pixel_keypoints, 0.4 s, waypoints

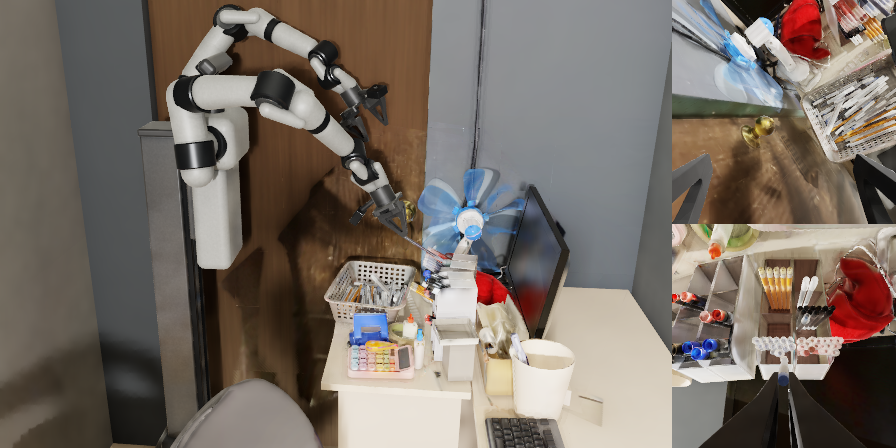R 174 21 1811, 49 86 17, 26 -33 91, 6. L 108 -259 1923, 56 80 21, -60 57 -56, 89. Camera 909, 0 -94 -34

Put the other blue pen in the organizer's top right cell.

R559465499580526501580523497 L515305500
